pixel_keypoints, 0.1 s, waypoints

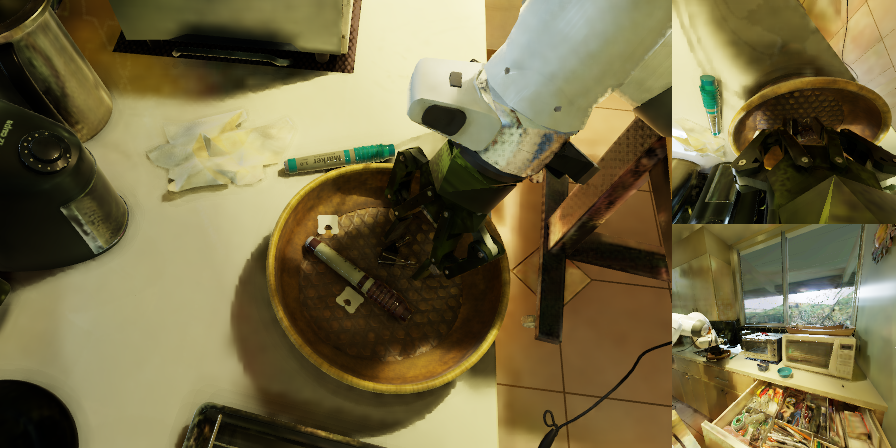R 78 30 532, -34 60 73, 52 76 -38, 51. Camera 516, 2 -46 -89

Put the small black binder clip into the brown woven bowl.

R675344361569423404637549366
